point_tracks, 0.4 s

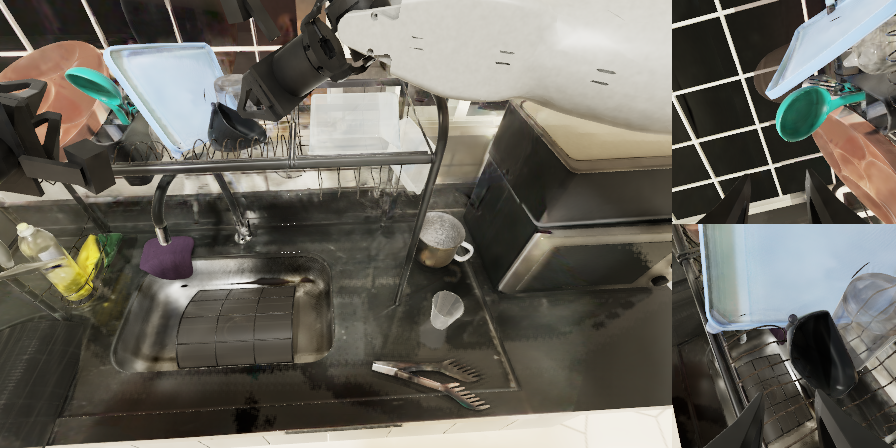R -123 -173 478, -74 18 65, 40 -67 63, 31. L -317 -131 357, -1 -71 70, -25 68 69, 34. Base. Head 0 49. Camera 786, 0 -66 -75
0: (307.3, 63.1, 0.400)
1: (240.4, 112.3, 0.462)
2: (260.2, 96.8, 0.494)
10: (-48.7, 168.7, 0.273)
11: (50.0, 124.7, 0.376)
12: (31.7, 77.9, 0.339)
base: (0.000, 0.000, 0.000)
head: (0.000, 0.852)

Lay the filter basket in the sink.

0: (305.1, 60.3, 0.403)
1: (237.9, 109.8, 0.463)
2: (257.9, 94.1, 0.496)
10: (-48.9, 168.7, 0.273)
11: (50.1, 125.1, 0.376)
12: (31.5, 77.4, 0.338)
